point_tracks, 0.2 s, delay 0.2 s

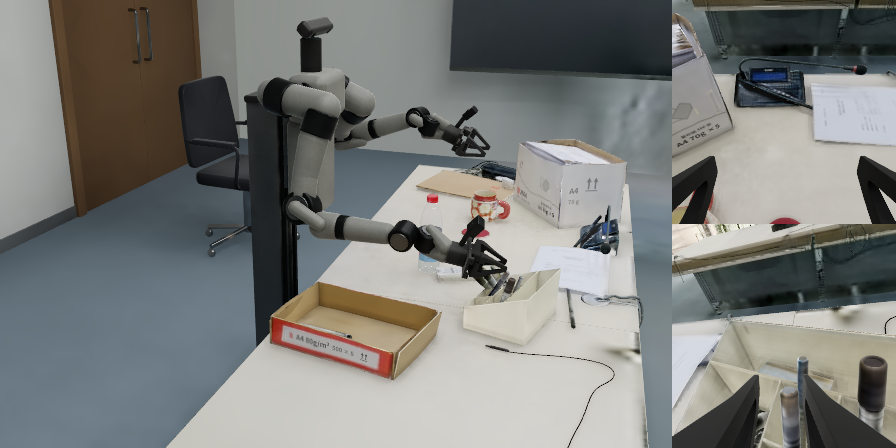R 401 99 1783, 97 24 -4, -17 54 -83, 27. L 465 -232 2318, 87 46 -16, -33 32 -89, 89. Base. Camera 858, 0 -94 -34
0: (453.4, 252.9, 1.788)
1: (501.8, 259.2, 1.803)
2: (502.1, 270.6, 1.764)
10: (449.8, 133.4, 2.337)
11: (481.4, 154.3, 2.270)
12: (486.7, 146.2, 2.367)
base: (0.000, 0.000, 0.000)

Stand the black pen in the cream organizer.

0: (419.8, 232.1, 1.783)
1: (466.0, 250.1, 1.794)
2: (463.1, 259.4, 1.752)
base: (0.000, 0.000, 0.001)
